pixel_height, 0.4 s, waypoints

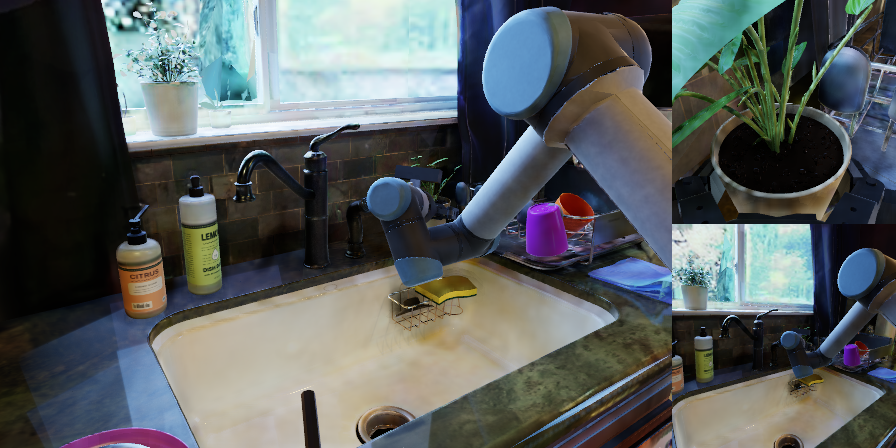R 220 319 1043, 45 34 82, 88 0 -48, 70. Camera 396, 0 32 95, 100 0 0

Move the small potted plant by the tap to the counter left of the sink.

R416227099500453500460
